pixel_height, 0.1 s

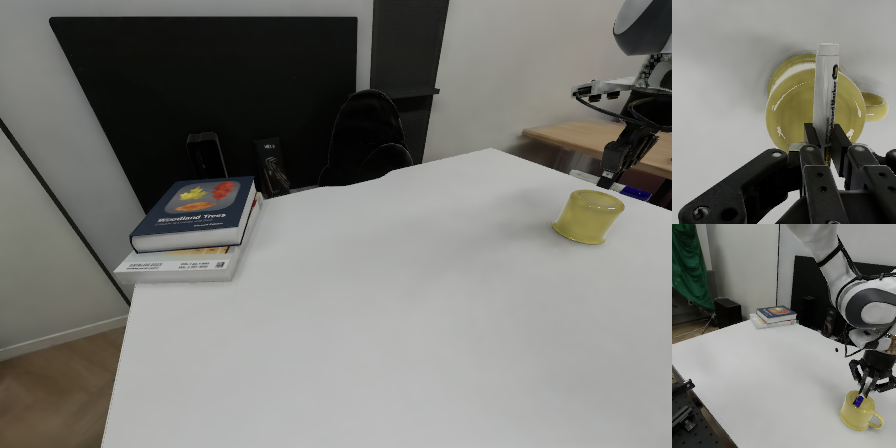R 540 251 486, -1 100 -1, 90 1 44, 15. Camera 377, -1 58 82, 100 2 0

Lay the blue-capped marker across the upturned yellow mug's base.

R610182127500501499485
